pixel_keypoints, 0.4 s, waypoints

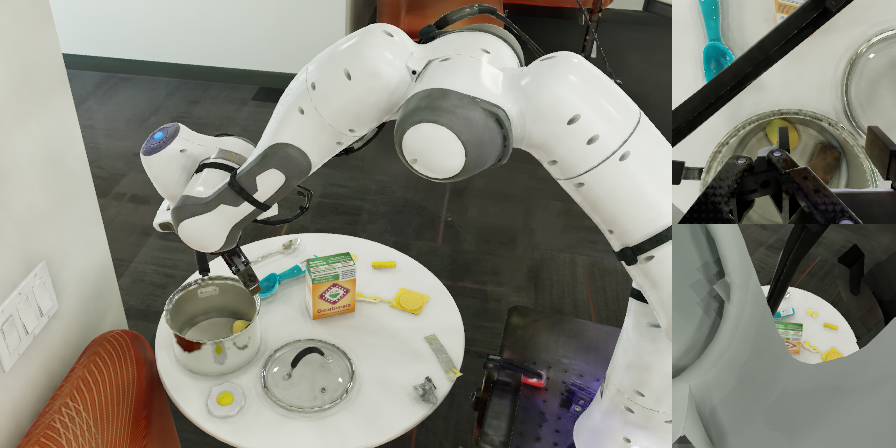R -159 99 1240, 29 65 71, 50 53 -69, 59. Camera 973, 0 -81 -59

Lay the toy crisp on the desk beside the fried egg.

R344552504367588505386626508
